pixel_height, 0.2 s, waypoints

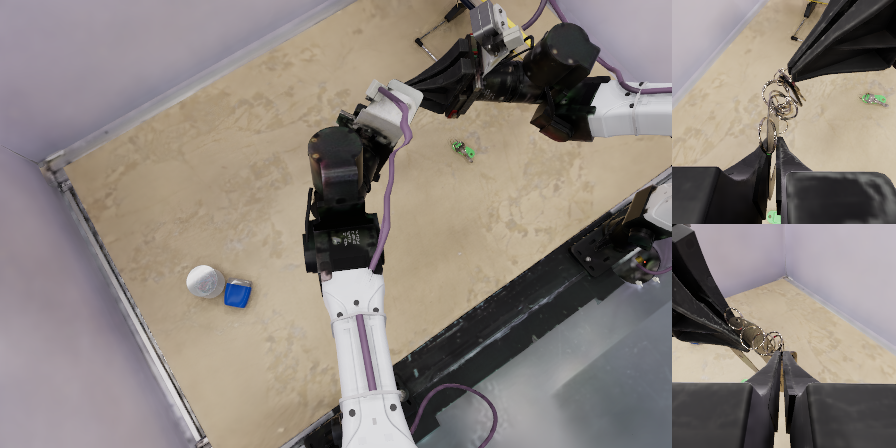R 96 543 337, -100 -9 0, 0 3 100, 2. L 48 568 292, 31 33 89, 91 17 -38, 5. Camera 809, 0 97 24, 100 0 0

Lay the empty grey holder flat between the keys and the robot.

R400091266502499501498 L373133233496506498495
